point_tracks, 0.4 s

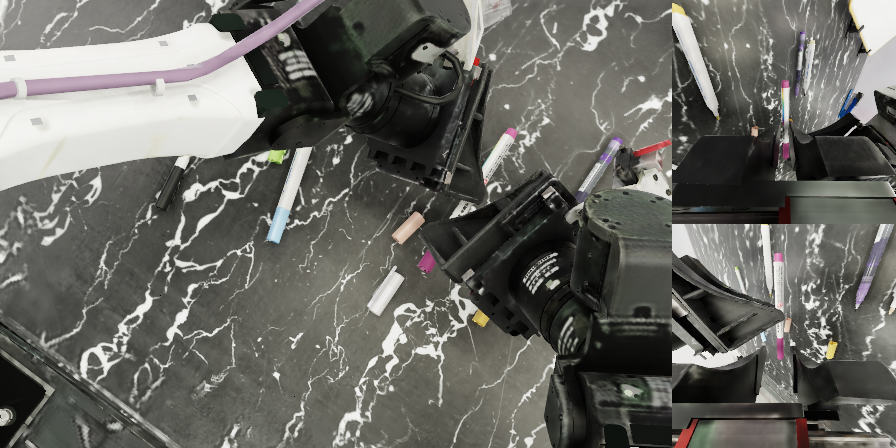R 96 15 690, -28 -49 83, 64 55 54, 38. L 109 -35 711, 70 17 70, 65 27 -71, 9. Camera 760, -2 -19 -98
0: (526.9, 332.3, 0.591)
1: (436.5, 222.7, 0.675)
2: (477.6, 262.5, 0.706)
10: (371.4, 146.9, 0.627)
11: (483.6, 184.7, 0.700)
12: (456.5, 176.5, 0.721)

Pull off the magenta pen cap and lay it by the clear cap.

0: (520.2, 331.5, 0.592)
1: (432.2, 220.7, 0.676)
2: (472.8, 260.6, 0.707)
10: (375.2, 142.9, 0.619)
11: (486.5, 179.2, 0.694)
12: (467.9, 173.2, 0.708)
